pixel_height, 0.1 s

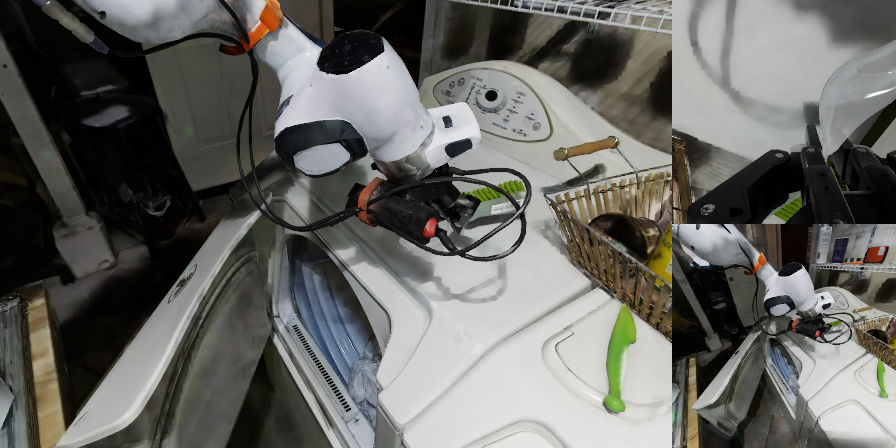R 173 400 518, 48 84 24, -66 17 73, 11. Camera 450, -2 61 80, 100 3 0

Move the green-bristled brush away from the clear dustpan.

R453219059499502502489
